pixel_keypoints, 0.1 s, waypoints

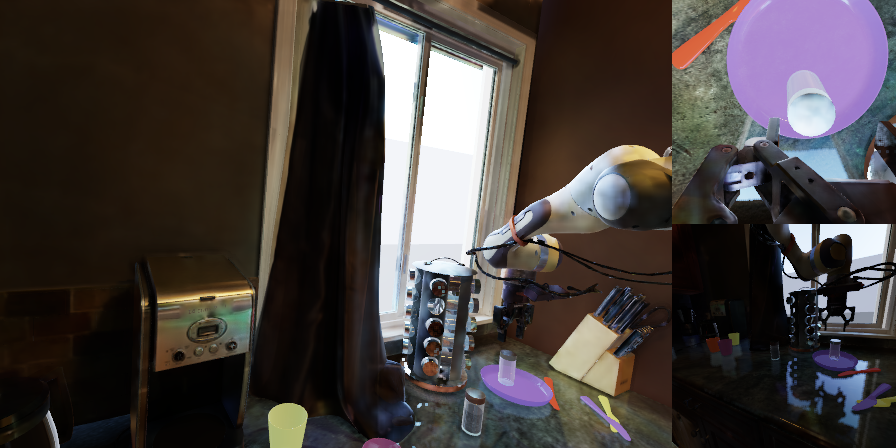R 516 337 960, -7 99 9, -91 -3 -40, 72. Camera 523, 8 -99 -9

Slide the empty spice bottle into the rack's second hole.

R677611504684666506660672501
